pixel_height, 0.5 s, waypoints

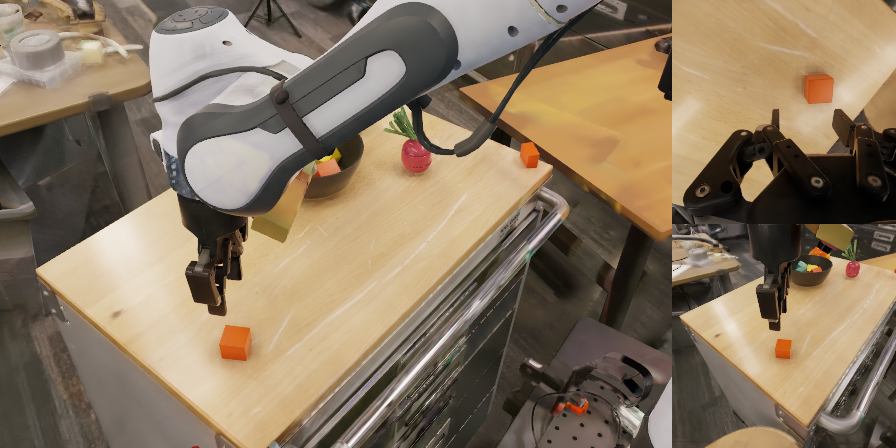R -136 608 565, -1 100 -3, -18 -4 -98, 59. Camera 686, 0 66 75, 100 0 0

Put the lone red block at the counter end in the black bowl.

R231310071504494500500
